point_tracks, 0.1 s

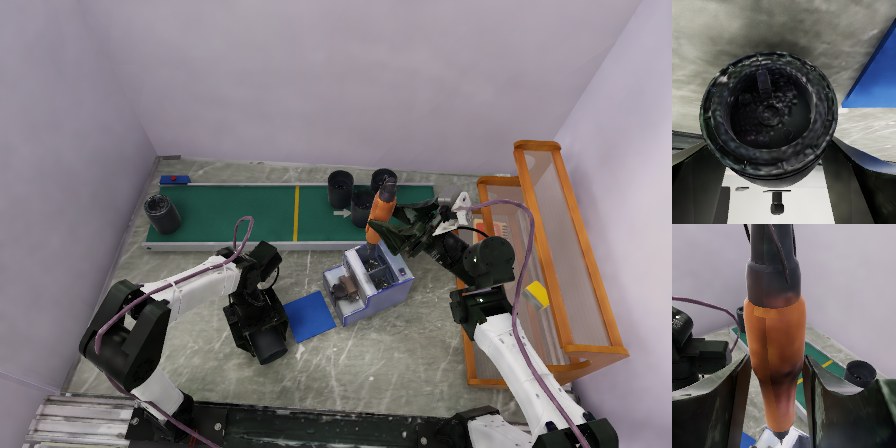R 86 -19 748, -78 -62 9, 58 -67 47, 38. L -158 268 945, 11 69 72, 88 -40 25, 69. Camera 985, 2 -54 -84
0: (436.6, 255.0, 0.737)
1: (375.1, 224.4, 0.734)
2: (391.8, 203.6, 0.761)
10: (253.8, 312.9, 0.859)
11: (284.7, 331.8, 0.956)
12: (248.9, 349.9, 0.934)

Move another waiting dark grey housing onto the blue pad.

0: (436.6, 255.0, 0.737)
1: (377.7, 221.2, 0.738)
2: (389.4, 206.6, 0.757)
10: (252.5, 318.1, 0.860)
11: (280.4, 340.7, 0.951)
12: (249.7, 355.7, 0.931)
